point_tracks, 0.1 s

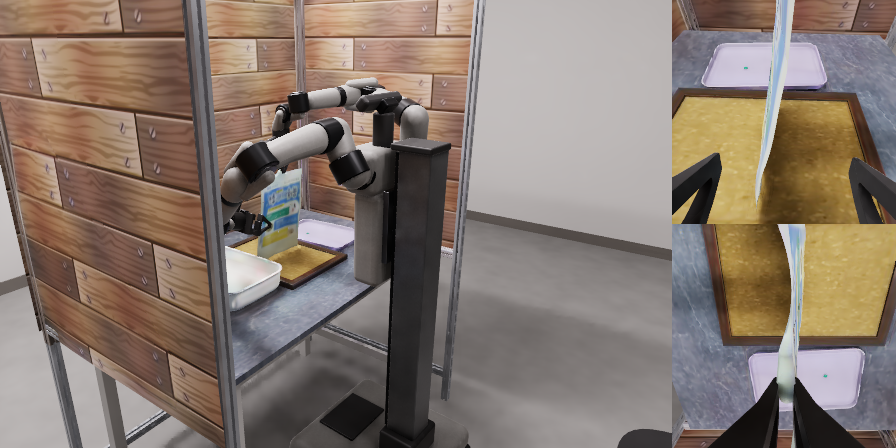R -177 -179 1666, 1 94 34, -81 -20 56, 8. L -247 -5 1624, 55 5 83, 81 21 -55, 80. Base. Camera 739, 0 -94 -34
0: (281.0, 133.4, 1.625)
1: (285.7, 170.3, 1.658)
2: (279.4, 169.1, 1.673)
10: (232.2, 220.5, 1.525)
11: (270.7, 225.8, 1.597)
12: (248.2, 219.4, 1.652)
base: (0.000, 0.000, 0.000)

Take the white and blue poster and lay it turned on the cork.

0: (280.8, 133.1, 1.625)
1: (284.5, 169.9, 1.661)
2: (280.0, 169.0, 1.672)
10: (233.5, 220.7, 1.531)
11: (271.5, 226.0, 1.604)
12: (249.2, 219.7, 1.658)
